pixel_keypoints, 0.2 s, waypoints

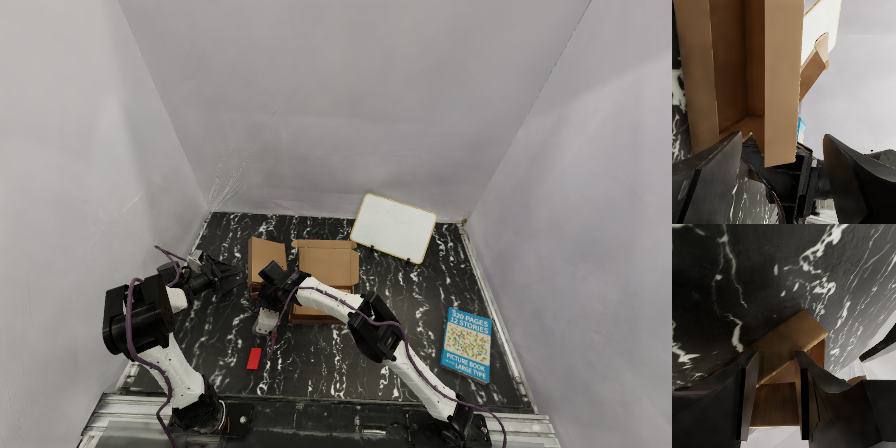R -241 245 929, -59 47 65, -80 -41 -44, 33. L -323 168 906, 67 -35 65, 26 -72 -65, 64. Camera 887, 3 -68 -73

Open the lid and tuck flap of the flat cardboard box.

R446593508436614504424609509 L375599512411560507410584514
